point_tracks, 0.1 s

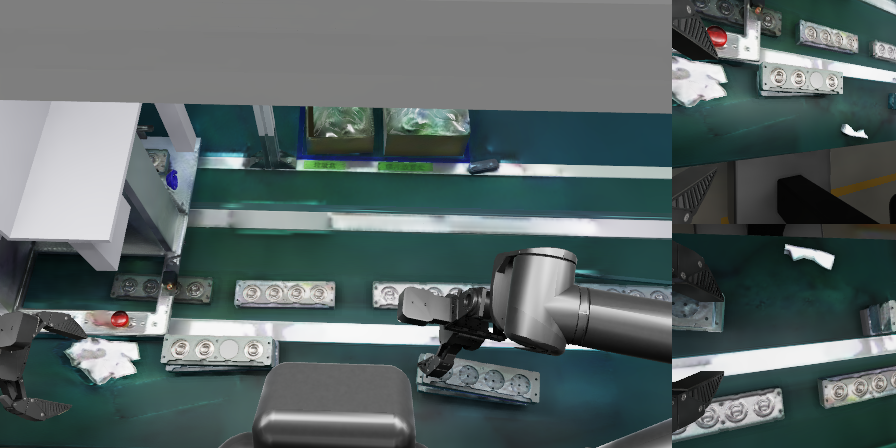R 161 215 1058, -27 42 87, 12 -88 46, 77. L -423 250 980, 50 40 76, -4 89 -45, 108. Camera 1155, -1 -45 -90
0: (455.0, 325.5, 0.954)
1: (424.1, 370.1, 1.035)
2: (426.8, 317.5, 1.080)
10: (16.8, 357.2, 0.888)
11: (73.9, 413.3, 0.952)
12: (91.4, 336.2, 1.009)

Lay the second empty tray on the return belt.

0: (488.3, 339.5, 0.928)
1: (457.2, 383.8, 1.012)
2: (460.1, 329.2, 1.056)
10: (16.9, 357.2, 0.888)
11: (73.9, 413.4, 0.951)
12: (91.4, 336.2, 1.009)
